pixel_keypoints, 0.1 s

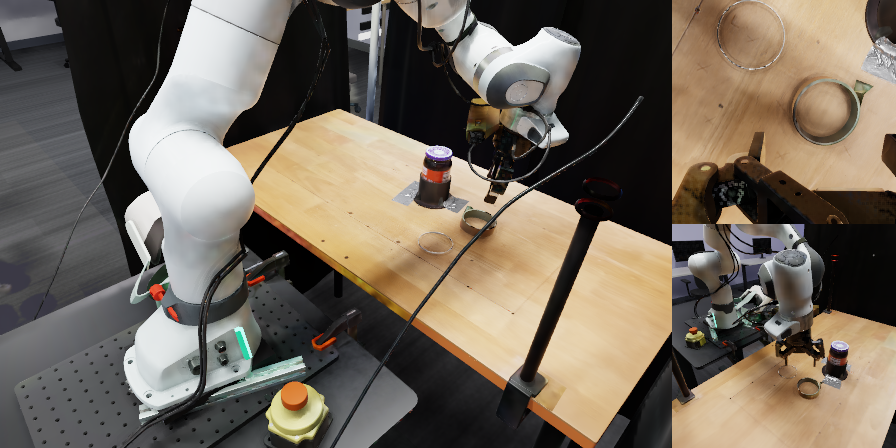R 336 -74 1046, -14 72 68, 29 -63 72, 88. Camera 674, 0 -81 -58

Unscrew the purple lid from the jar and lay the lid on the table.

R668350489645441489655408484
